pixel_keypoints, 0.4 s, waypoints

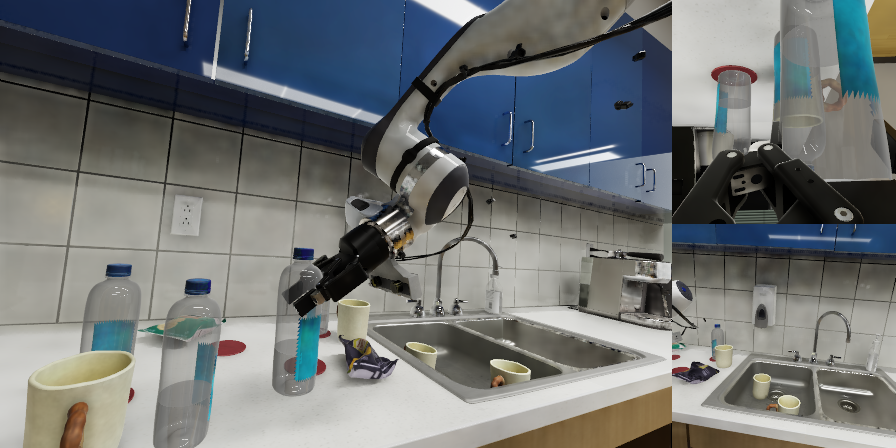R -63 117 404, -77 52 -36, 40 -3 -92, 67. Camera 271, 8 -99 6

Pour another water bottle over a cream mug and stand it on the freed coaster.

R553511675504567650515573759
